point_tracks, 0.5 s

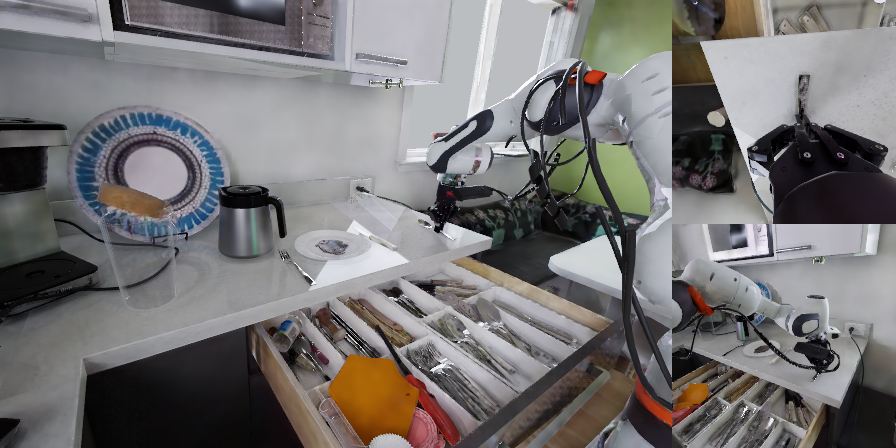R 357 16 1128, -10 91 41, -87 12 -47, 9. Camera 382, 4 -94 -32
0: (447.1, 196.2, 1.078)
1: (441.8, 228.1, 1.134)
2: (435.8, 229.2, 1.121)

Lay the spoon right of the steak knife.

0: (449.5, 181.9, 1.062)
1: (443.1, 215.2, 1.116)
2: (438.9, 215.8, 1.106)
